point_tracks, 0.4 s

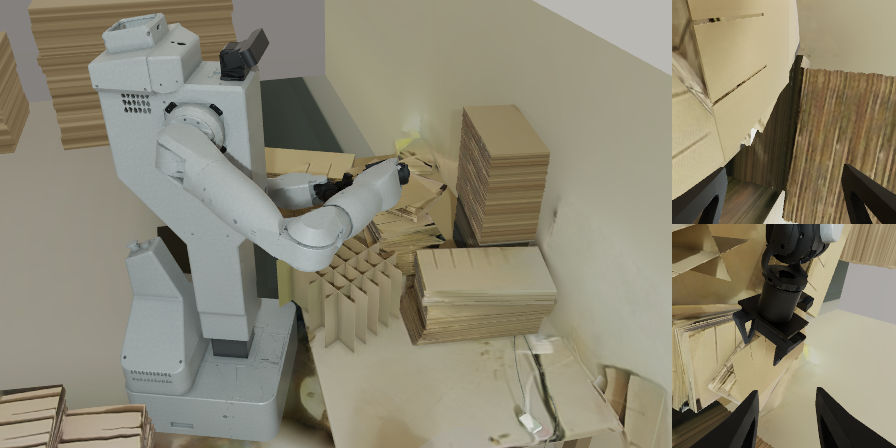R 107 -126 1895, -24 2 97, -28 -96 -5, 35. L 149 -104 2149, 88 4 47, 27 -86 -43, 71. Camera 1420, 0 -83 -56
0: (384.3, 178.4, 1.778)
1: (374.1, 190.8, 1.896)
2: (369.1, 173.3, 1.893)
10: (349.0, 191.3, 2.092)
11: (383.7, 181.5, 2.129)
12: (375.8, 205.1, 2.168)

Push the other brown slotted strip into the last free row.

0: (384.6, 177.5, 1.778)
1: (374.2, 190.4, 1.895)
2: (369.1, 172.3, 1.893)
10: (350.5, 190.5, 2.090)
11: (385.1, 180.2, 2.127)
12: (377.3, 204.0, 2.167)
